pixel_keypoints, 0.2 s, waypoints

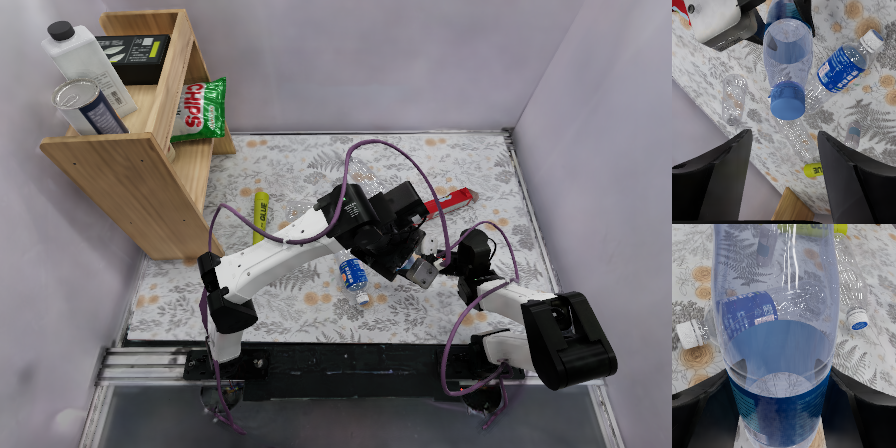R 144 85 930, -96 -11 25, 17 -95 24, 54. L 96 39 768, 38 29 88, -58 82 -2, 57. Camera 961, -1 -51 -86

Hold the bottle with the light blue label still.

R607561500556561506558542495 L532508540540552535558511535
